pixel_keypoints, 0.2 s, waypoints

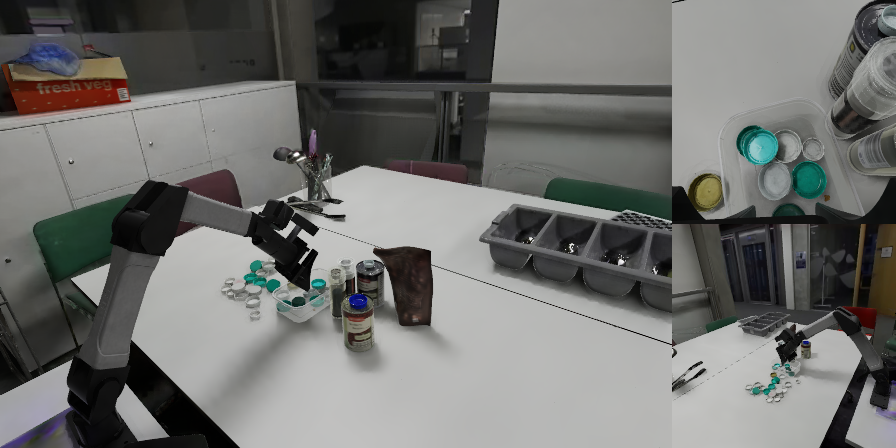R -94 159 1057, 58 51 63, 55 33 -77, 52. Camera 640, -6 -91 -41

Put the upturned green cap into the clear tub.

R428527473450550482467563488
